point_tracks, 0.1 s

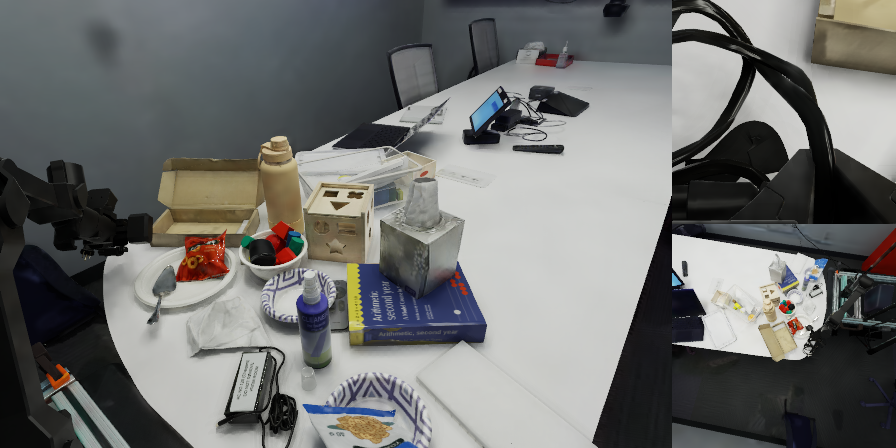R -484 37 839, -4 27 96, 99 -9 6, 3. Camera 538, -4 -85 -53
0: (90.7, 226.2, 0.724)
1: (117.4, 240.7, 0.839)
2: (127.7, 239.8, 0.840)

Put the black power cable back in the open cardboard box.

0: (92.8, 209.9, 0.717)
1: (121.5, 226.6, 0.832)
2: (130.5, 225.9, 0.833)
